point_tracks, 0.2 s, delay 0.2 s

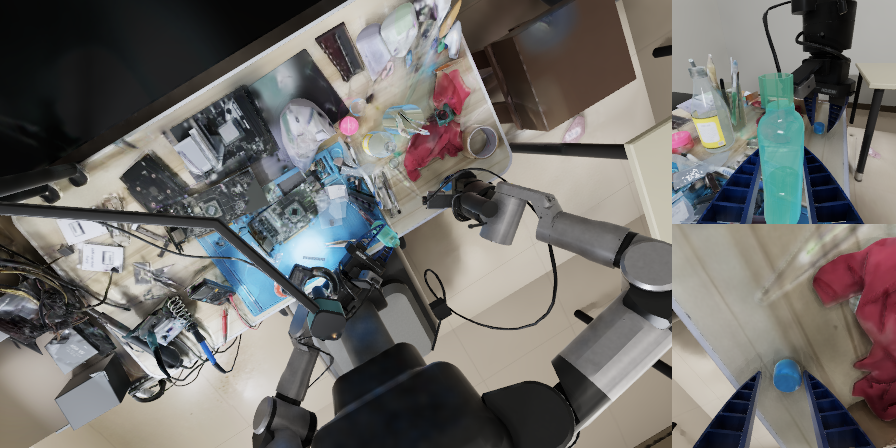R 310 -98 1051, -15 -25 96, -9 -96 -27, 41. L 131 20 974, 63 -77 -7, 76 59 28, 36. Camera 1003, 15 26 -95
0: (470.1, 196.3, 0.936)
1: (449.0, 199.2, 1.059)
2: (448.8, 177.1, 1.043)
10: (357.5, 268.0, 0.982)
11: (395.3, 238.3, 0.982)
12: (379.4, 225.4, 0.966)

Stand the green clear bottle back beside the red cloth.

0: (472.6, 208.3, 0.868)
1: (447.2, 209.5, 0.990)
2: (451.6, 185.7, 0.974)
10: (357.3, 268.0, 0.983)
11: (390.2, 234.2, 0.977)
12: (384.5, 229.6, 0.971)
